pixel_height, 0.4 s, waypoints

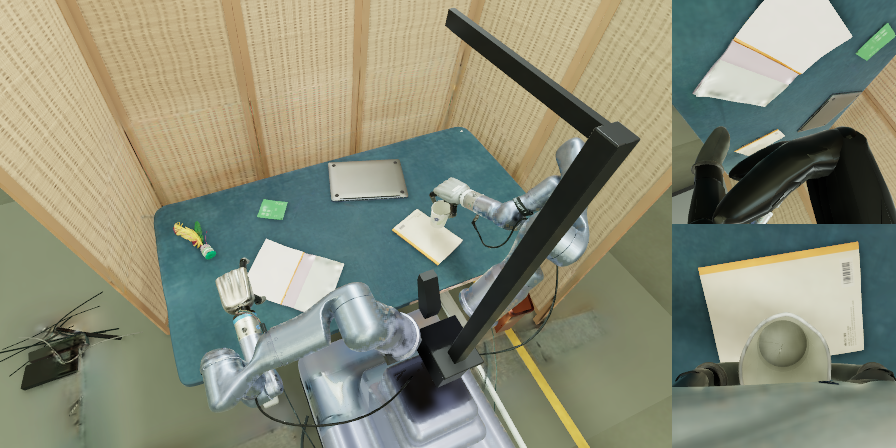R 368 1034 853, -10 99 -5, -58 -2 81, 60, tips -12 86 124, -29 139 145, -33 74 91, -46 79 77, -59 77 63. L -224 963 531, 38 71 59, -46 -41 79, 96, tips 8 79 128, 13 165 131, 34 86 85, 42 90 61, 54 91 47. Camera 1172, 0 80 61, 100 -1 0

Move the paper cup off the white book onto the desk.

R471196136500544499495i500500500
